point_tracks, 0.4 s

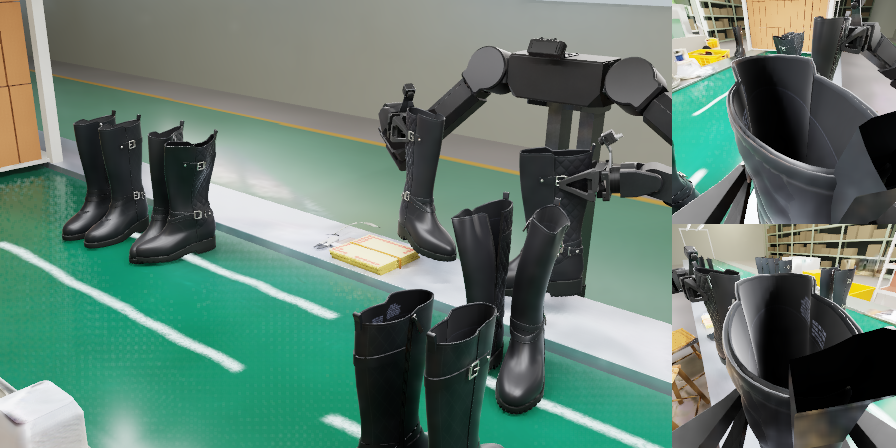R 204 -216 1864, 26 46 -85, -97 10 -24, 51. L 493 -92 1611, -91 0 42, 40 -32 86, 53. Base. Camera 769, 0 -94 -34
0: (402.4, 120.0, 1.965)
1: (431.9, 135.8, 1.872)
2: (405.1, 137.9, 1.855)
10: (626.5, 179.6, 1.561)
11: (568.7, 176.7, 1.643)
12: (564.2, 185.8, 1.580)
base: (0.000, 0.000, 0.000)

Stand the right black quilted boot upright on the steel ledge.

0: (402.4, 120.1, 1.965)
1: (424.0, 136.5, 1.867)
2: (413.2, 137.4, 1.860)
10: (626.5, 179.7, 1.561)
11: (567.4, 179.2, 1.625)
12: (565.5, 183.3, 1.598)
base: (-0.006, 0.019, 0.000)
